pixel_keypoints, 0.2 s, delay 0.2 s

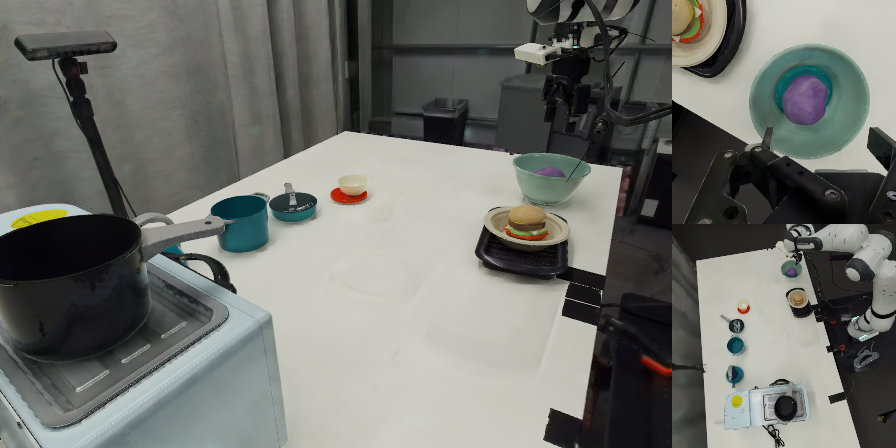R 496 -215 953, 4 89 46, -3 -46 89, 88. Camera 441, -4 -89 -46

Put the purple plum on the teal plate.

done
